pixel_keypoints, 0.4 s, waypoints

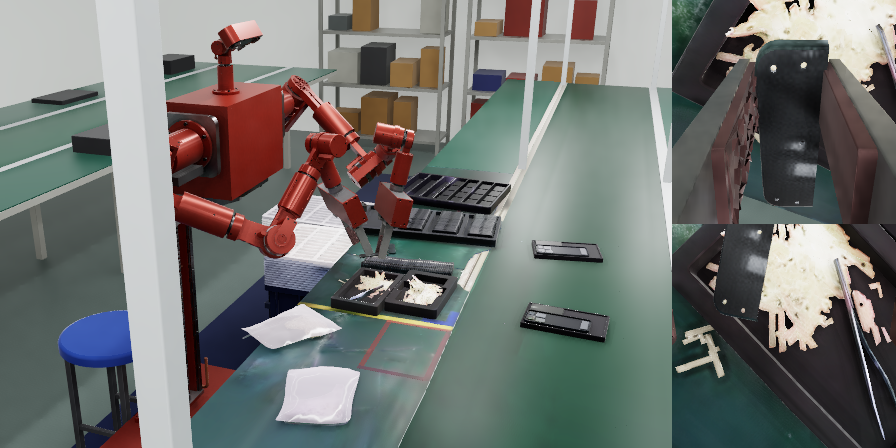R 64 53 1940, 37 81 46, 39 31 -87, 74. L 117 73 1985, -21 94 26, 21 30 -93, 19. Camera 841, 0 -94 -34

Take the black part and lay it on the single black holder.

R508474500516521502534541498 L561477523553541533555537523
